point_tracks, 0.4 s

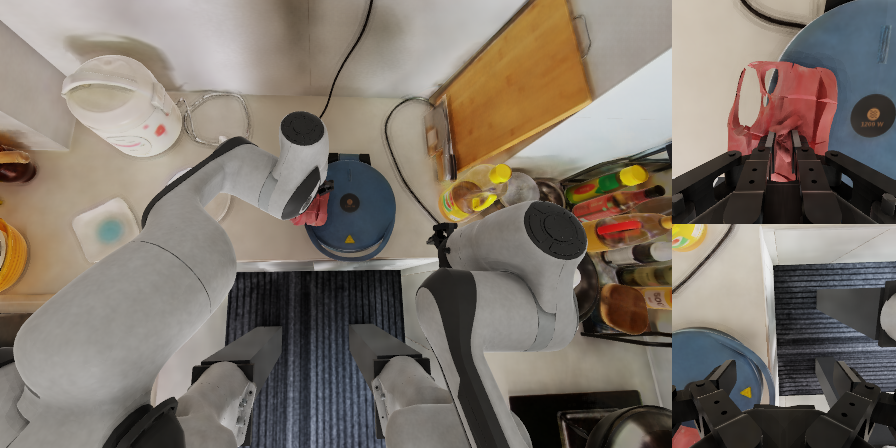R 213 86 626, -8 25 97, -2 97 -25, 85. L -73 -80 772, -6 22 97, 100 0 6, 12. Camera 921, 6 -22 -97
0: (460.1, 255.6, 0.510)
1: (431.4, 239.8, 0.639)
2: (434.4, 287.6, 0.613)
10: (307.5, 177.5, 0.655)
11: (315.1, 194.5, 0.773)
12: (303.1, 194.4, 0.771)

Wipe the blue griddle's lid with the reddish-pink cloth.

10: (334.7, 177.4, 0.659)
11: (335.7, 194.2, 0.776)
12: (328.4, 194.2, 0.775)
